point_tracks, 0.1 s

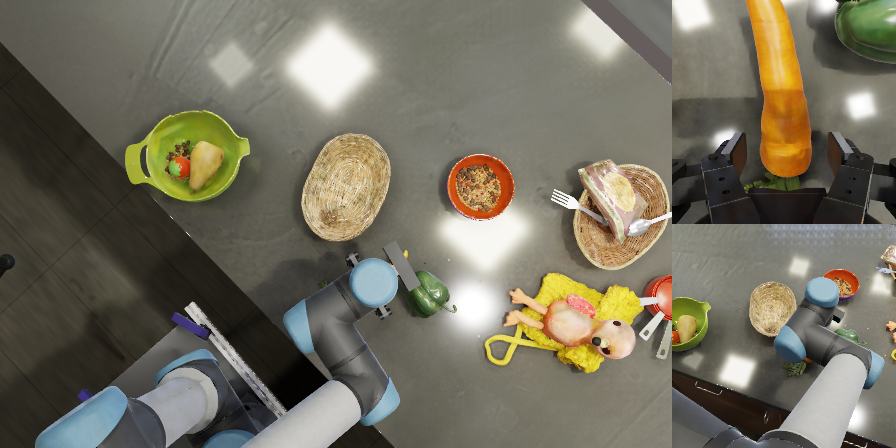R 61 125 1313, 0 12 99, 50 86 -10, 56. Camera 1367, 0 -12 -99
0: (369.5, 284.9, 1.194)
1: (357.0, 269.9, 1.317)
2: (376.3, 303.0, 1.309)

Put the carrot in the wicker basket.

0: (369.0, 284.3, 1.201)
1: (356.5, 269.5, 1.324)
2: (375.7, 302.5, 1.316)
